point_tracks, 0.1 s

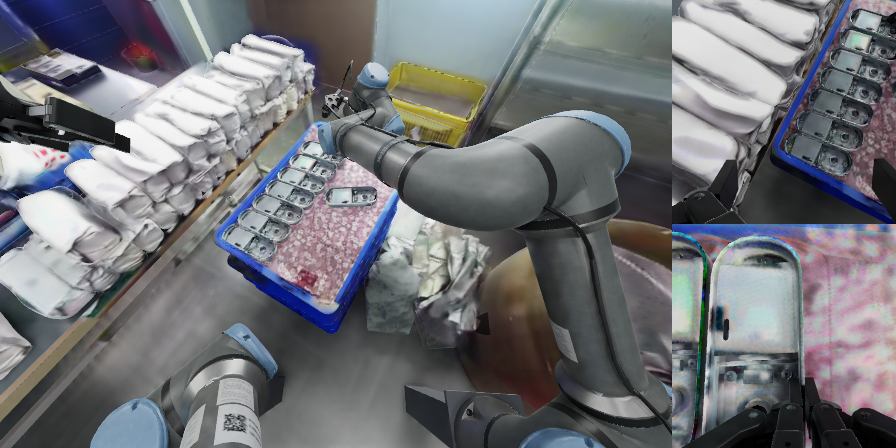R -5 -280 881, -35 32 88, 41 -80 44, 4. L -341 -112 344, 6 2 100, 100 3 -6, 88. Camera 654, -3 -49 -87
0: (347.4, 126.2, 0.775)
1: (333.4, 150.4, 0.876)
2: (336.1, 146.0, 0.886)
10: (-35.1, 101.5, 0.224)
11: (134.4, 146.4, 0.341)
12: (64.0, 145.8, 0.347)

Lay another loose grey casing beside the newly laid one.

0: (346.7, 128.0, 0.779)
1: (333.0, 151.6, 0.880)
2: (335.3, 147.9, 0.889)
